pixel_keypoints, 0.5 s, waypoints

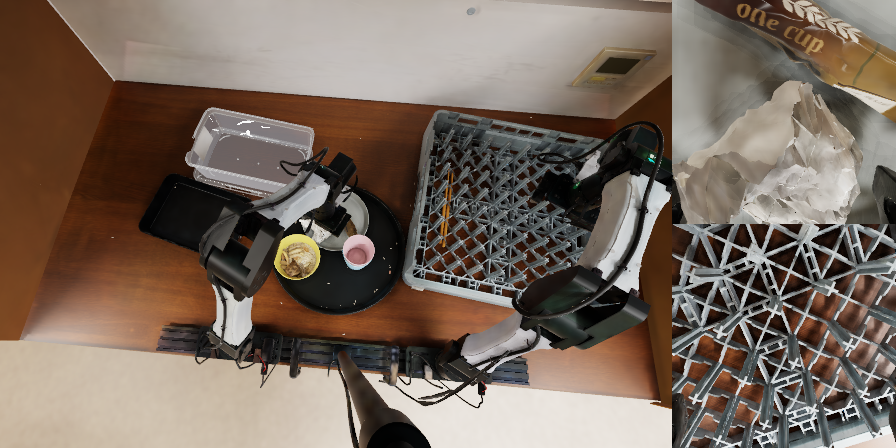R 483 -32 753, 7 20 98, 83 53 -17, 92. L -34 -5 917, -3 33 94, 85 50 -15, 84. Camera 905, 1 -33 -94

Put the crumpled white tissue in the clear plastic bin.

R752455500694460499740497501 L487474505502514504472486504
